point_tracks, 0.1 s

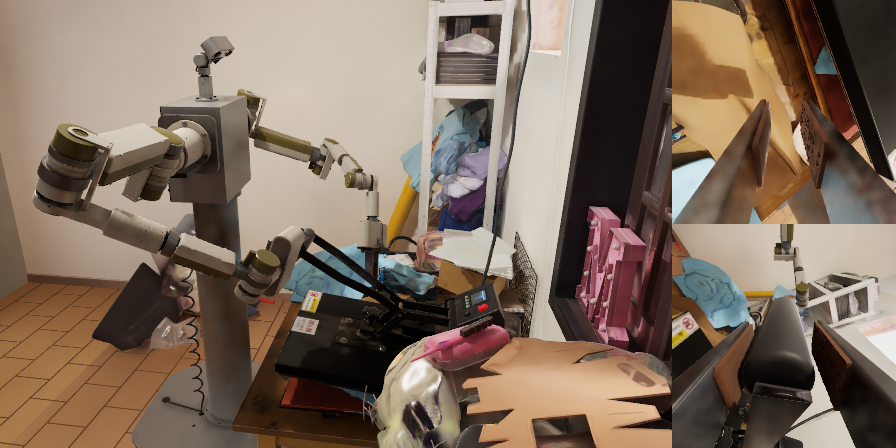R -87 50 1290, 28 -28 92, 33 -87 -36, 42. L 113 161 1651, -2 99 -12, -52 -12 -85, 22. Camera 905, 0 -94 -34
0: (282.5, 260.7, 1.180)
1: (297.0, 254.7, 1.301)
2: (304.6, 233.3, 1.279)
10: (372.2, 237.2, 1.666)
11: (368.6, 274.8, 1.634)
12: (374.6, 275.2, 1.669)

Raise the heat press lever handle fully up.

0: (285.1, 255.7, 1.175)
1: (299.1, 250.0, 1.296)
2: (307.1, 229.2, 1.274)
10: (372.1, 237.3, 1.666)
11: (368.5, 274.8, 1.633)
12: (374.6, 275.2, 1.669)
